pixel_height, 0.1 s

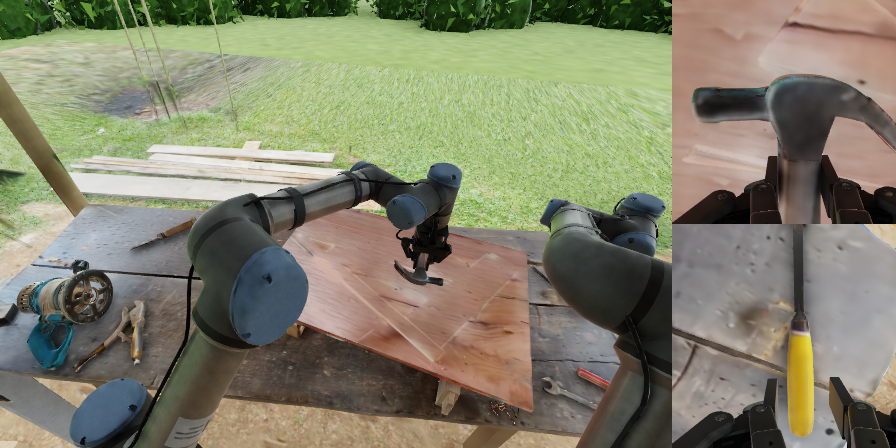R 740 758 594, 0 100 0, 95 0 30, 37. L 247 682 607, 0 100 -1, -97 0 23, 29. Camera 844, 0 65 76, 100 0 0

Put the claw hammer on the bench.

R579285086500500500501 L421264166500500499471
